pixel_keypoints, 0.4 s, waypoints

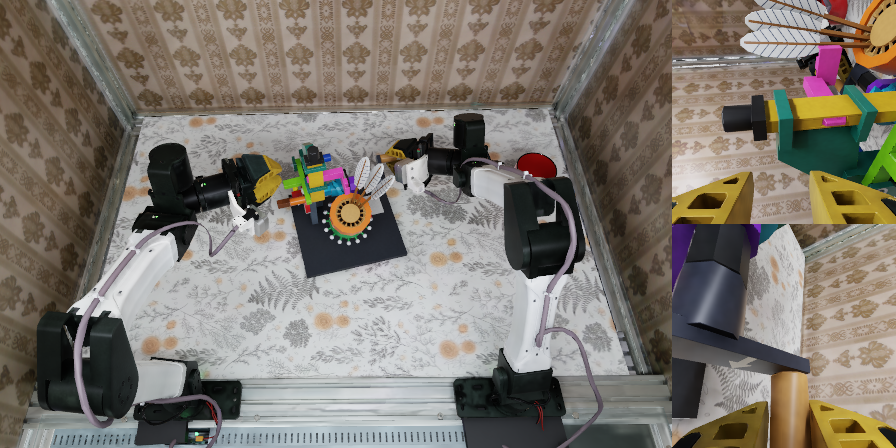R 122 -147 1046, -87 -14 47, -14 -85 -51, 18. L -109 -89 847, 90 -30 32, -11 55 83, 26. Camera 965, -2 -50 -87

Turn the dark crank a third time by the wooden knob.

R606423524556430527555410533 L374453501440436497440415502
